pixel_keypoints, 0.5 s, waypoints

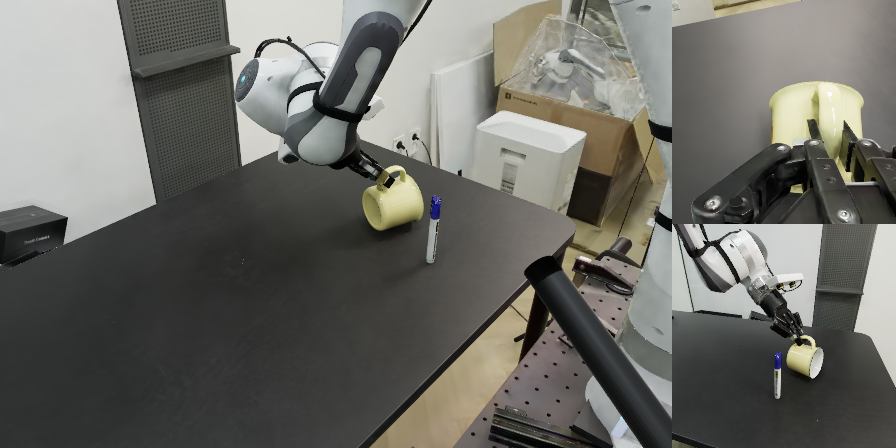R 90 -85 1079, 65 36 67, 49 46 -73, 17. Camera 624, 0 -84 -54

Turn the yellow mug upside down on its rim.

R513356482548405479554411491
